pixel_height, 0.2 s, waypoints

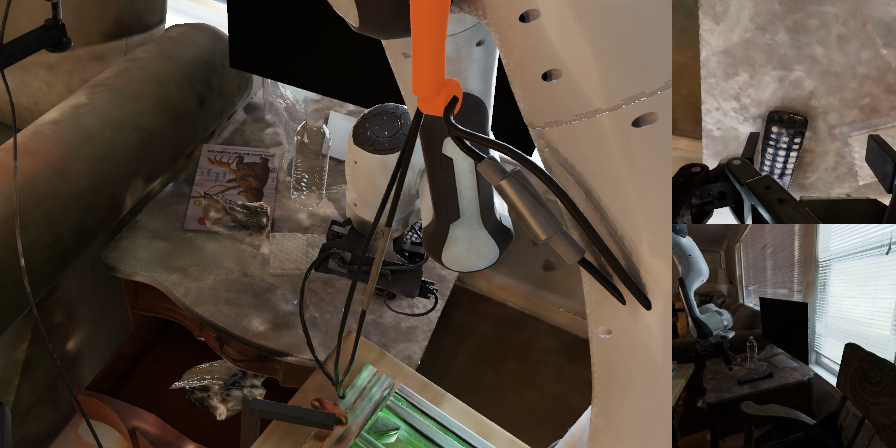R 139 772 622, 11 97 20, -96 5 28, 73. Camera 875, 8 73 68, 99 -10 0

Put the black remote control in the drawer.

R381262098507510502499
